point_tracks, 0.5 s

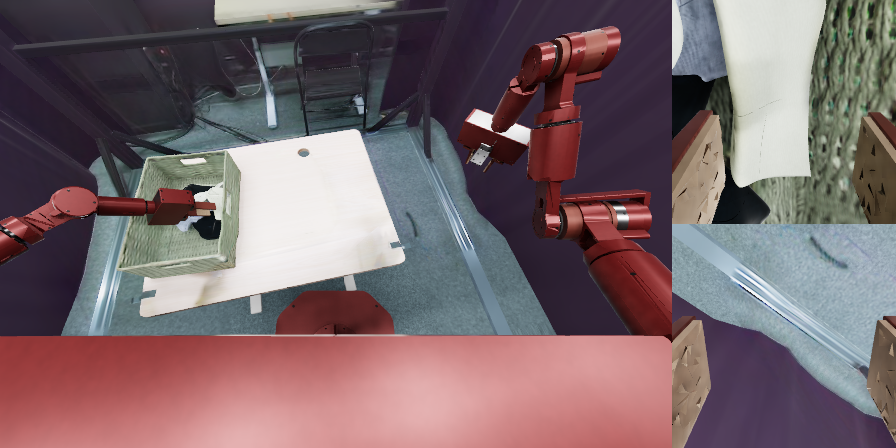R 398 -171 638, 23 33 92, -74 -56 39, 46. L -405 -46 726, 61 -2 79, 72 -41 -57, 37. Base. Head 0 64. Camera 701, 0 -44 -90
0: (496.3, 132.6, 0.528)
1: (490.4, 168.0, 0.625)
2: (467.3, 157.4, 0.650)
10: (162.6, 208.0, 0.631)
11: (212.1, 205.4, 0.710)
12: (204.9, 213.4, 0.742)
base: (0.000, 0.000, 0.000)
head: (-0.001, 1.120)

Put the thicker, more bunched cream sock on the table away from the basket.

0: (496.4, 132.7, 0.528)
1: (490.4, 168.0, 0.625)
2: (467.3, 157.4, 0.650)
10: (167.6, 207.9, 0.641)
11: (216.0, 206.4, 0.720)
12: (208.8, 213.8, 0.751)
head: (0.000, 1.119)
